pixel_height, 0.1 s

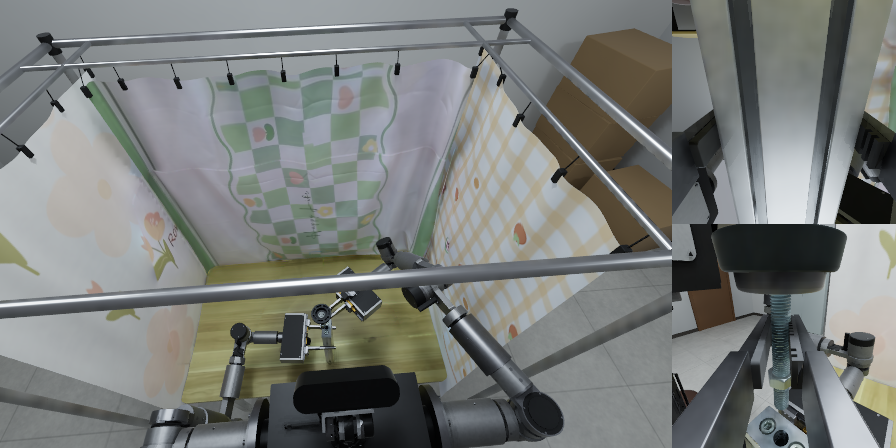R -61 896 341, -77 -1 -64, -64 1 77, 11. L -37 1084 346, 100 0 -1, 1 1 100, 61. Camera 1294, -2 79 62, 100 2 0

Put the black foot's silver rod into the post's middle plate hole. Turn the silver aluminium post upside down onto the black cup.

R323319395499500499489 L332337208500499501459
